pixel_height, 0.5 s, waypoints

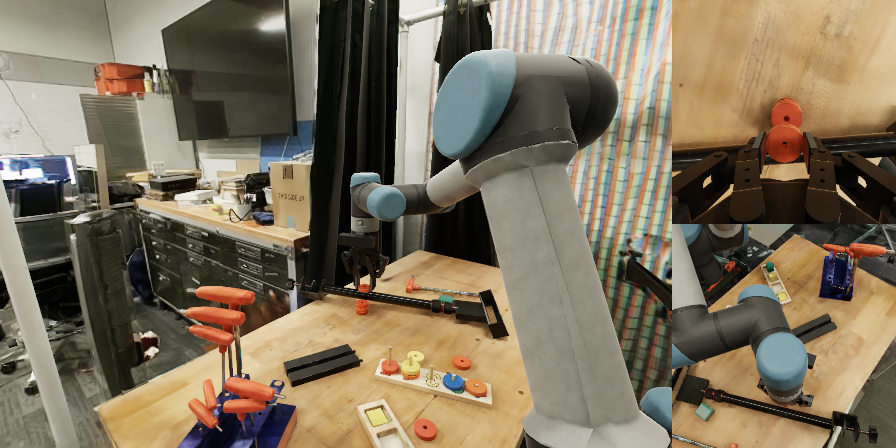R 72 381 848, 0 100 0, -92 -1 40, 33. Camera 465, 0 24 97, 100 2 0

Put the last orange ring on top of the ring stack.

R363288072500500500467
